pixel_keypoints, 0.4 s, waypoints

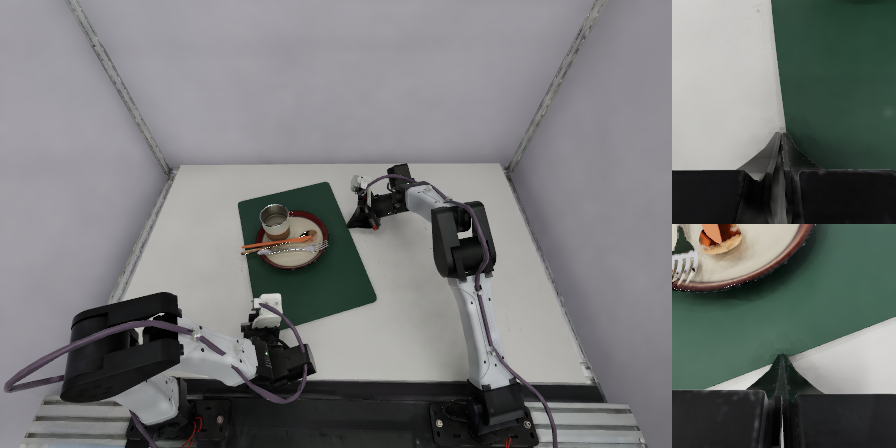R 42 -1 991, -92 22 34, 6 -75 66, 0. L -190 232 814, -27 -53 81, 94 2 33, 0. Camera 796, -2 -62 -78

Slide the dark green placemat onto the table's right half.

R553479513514492525515485524 L471702498462642501455646503
